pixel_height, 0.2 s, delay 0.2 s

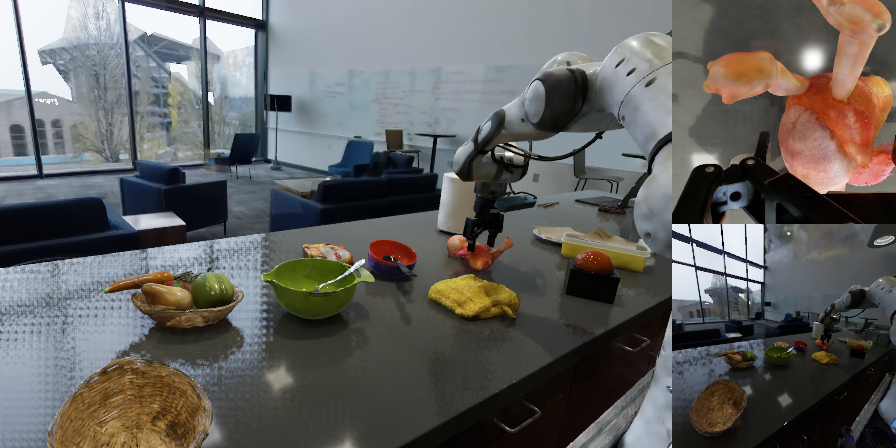R 453 386 1148, 1 100 2, -84 1 -54, 87. Camera 439, 1 28 96, 100 -5 0

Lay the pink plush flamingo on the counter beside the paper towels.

R487214163497500500501
